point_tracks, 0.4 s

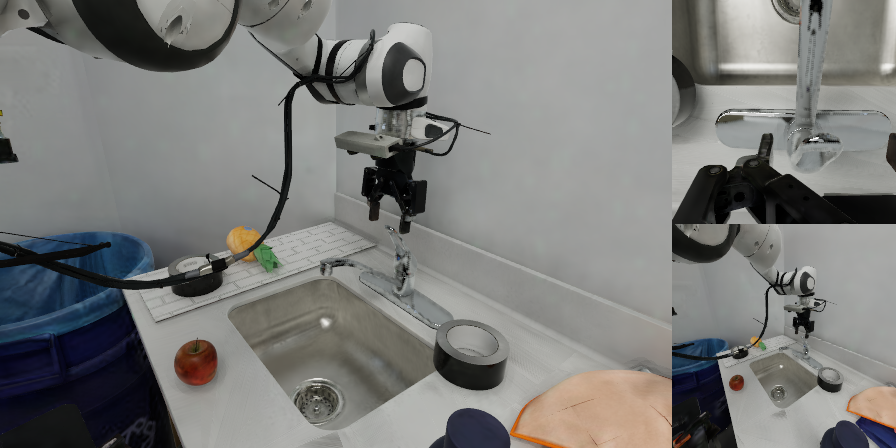R 101 4 746, -6 95 31, -59 -29 76, 83. Camera 455, -1 -93 -37
0: (395.0, 164.3, 0.709)
1: (407.5, 234.2, 0.708)
2: (370.8, 218.7, 0.785)

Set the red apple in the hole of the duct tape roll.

0: (366.4, 151.5, 0.655)
1: (380.7, 227.7, 0.652)
2: (342.7, 210.4, 0.734)
